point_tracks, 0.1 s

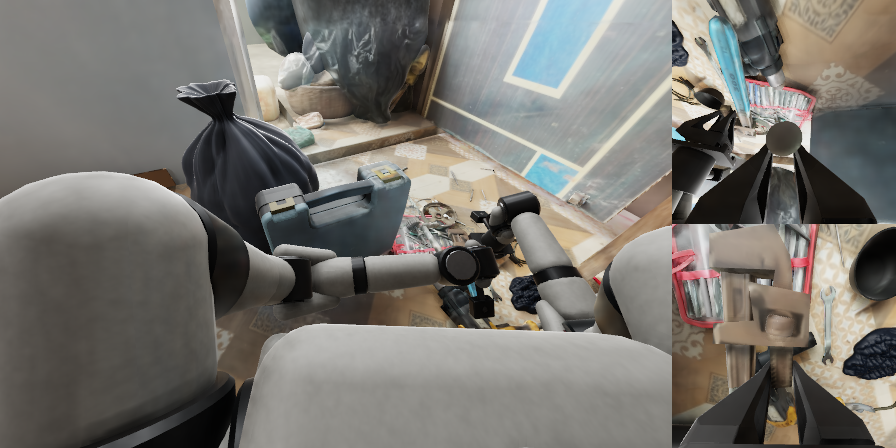R 435 101 707, 0 55 83, 100 0 -1, 22. L 305 115 587, 11 26 96, -98 16 7, 21. Base. Camera 733, 0 -69 -73
0: (498.1, 237.1, 0.607)
1: (468.5, 256.4, 0.708)
2: (482.1, 256.5, 0.707)
10: (475.9, 264.3, 0.472)
11: (445.5, 269.6, 0.589)
12: (461.6, 267.3, 0.586)
base: (0.000, 0.000, 0.000)

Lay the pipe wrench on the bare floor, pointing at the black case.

0: (498.1, 237.1, 0.607)
1: (472.1, 256.5, 0.707)
2: (478.5, 256.5, 0.707)
10: (476.1, 264.2, 0.472)
11: (449.7, 269.0, 0.588)
12: (457.6, 267.8, 0.586)
base: (-0.010, 0.000, 0.000)
